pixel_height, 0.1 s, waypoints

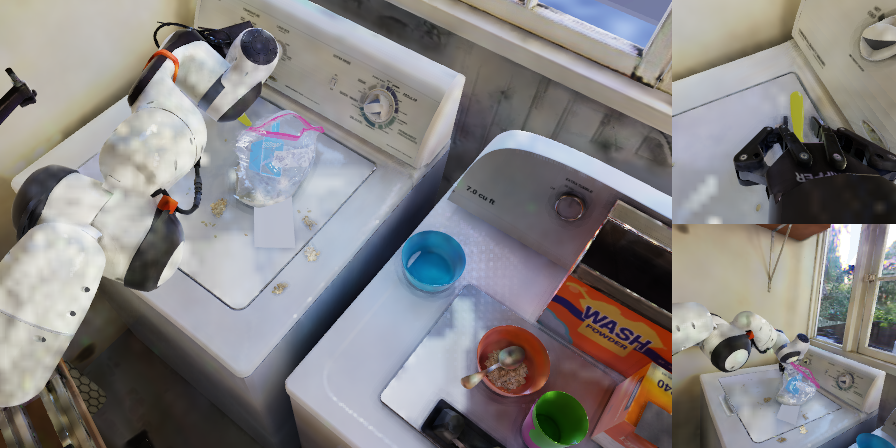R -248 919 959, -33 80 50, 87 6 48, 46. Camera 934, 0 84 54, 100 0 0

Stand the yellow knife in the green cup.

R230097009500501500501
